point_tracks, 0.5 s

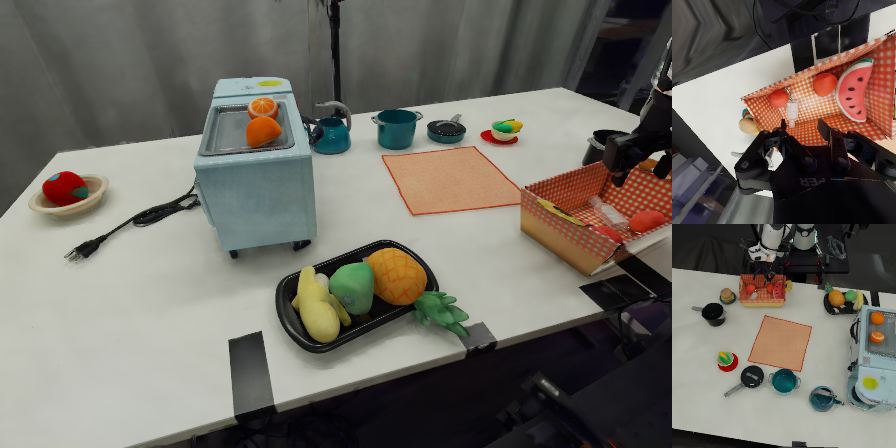R 509 -80 554, 26 62 74, -97 19 18, 61. Camera 437, -3 -78 -63
0: (674.8, 115.1, 0.465)
1: (666.2, 171.5, 0.547)
2: (611.9, 181.9, 0.561)

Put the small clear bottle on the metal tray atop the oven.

0: (670.3, 111.7, 0.474)
1: (662.9, 165.8, 0.557)
2: (610.7, 178.1, 0.570)
